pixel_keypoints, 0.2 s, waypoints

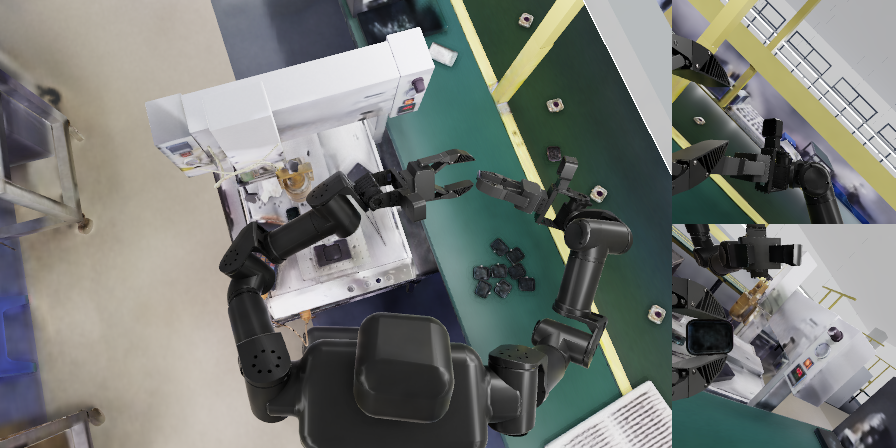R 369 -111 1122, -93 -35 14, 30 -47 83, 38. L 306 -122 1008, 97 -22 10, 12 82 56, 60. Camera 1267, -1 -20 -98

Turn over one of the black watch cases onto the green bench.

R693481527648467593650461559 L583436500632445502634395498
